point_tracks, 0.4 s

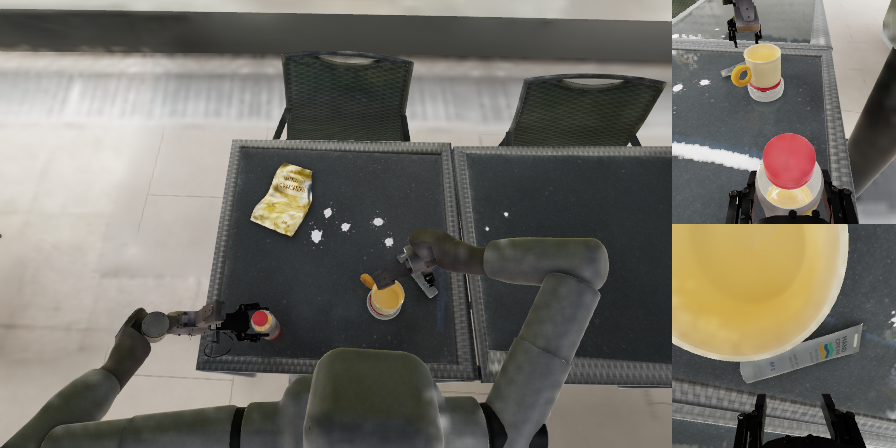R 261 141 1174, 22 29 93, -30 -89 34, 55. L -190 257 1048, 91 9 41, 9 91 -40, 59. Camera 1231, -2 -39 -92
0: (424.8, 264.3, 1.062)
1: (430.0, 284.2, 1.161)
2: (420.3, 260.4, 1.187)
10: (216.4, 322.6, 0.998)
11: (263.8, 337.8, 1.032)
12: (263.4, 307.3, 1.064)

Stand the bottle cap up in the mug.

0: (428.8, 269.6, 1.056)
1: (435.7, 285.0, 1.159)
2: (419.3, 264.7, 1.181)
10: (232.0, 314.1, 0.982)
11: (278.6, 325.8, 1.020)
12: (279.7, 311.0, 1.035)
